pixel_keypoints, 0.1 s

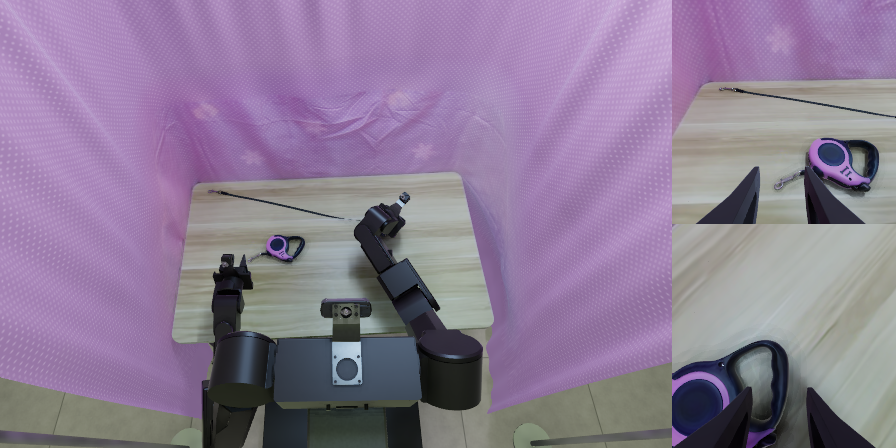R 200 -9 1392, 44 3 90, 68 64 -35, 36. L -285 101 1213, -1 -67 74, 100 -1 0, 29. Camera 1289, -1 -49 -87

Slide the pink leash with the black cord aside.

R544499504551495503560508506 L396600500414551500394552500
